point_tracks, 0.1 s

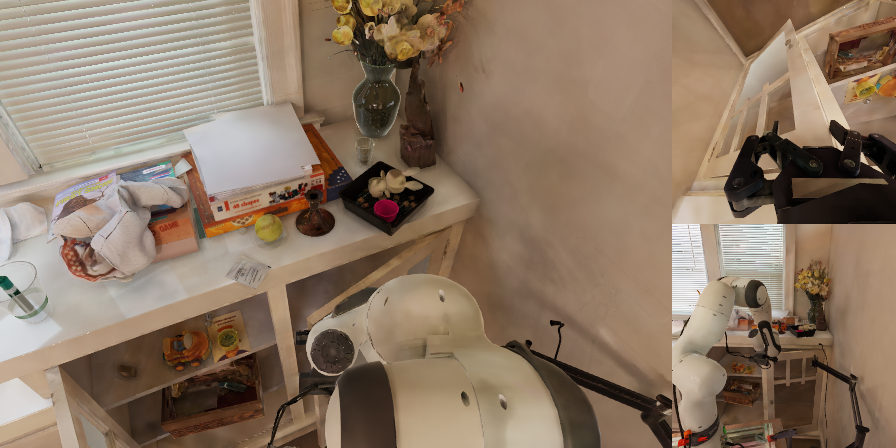R -18 258 1007, -3 18 98, -100 0 -3, 86. Camera 749, 0 -69 -72
0: (329.1, 338.6, 0.889)
1: (350.9, 334.1, 1.009)
2: (305.5, 334.6, 1.005)

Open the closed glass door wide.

0: (336.5, 337.4, 0.890)
1: (358.8, 333.3, 1.009)
2: (313.3, 333.5, 1.008)
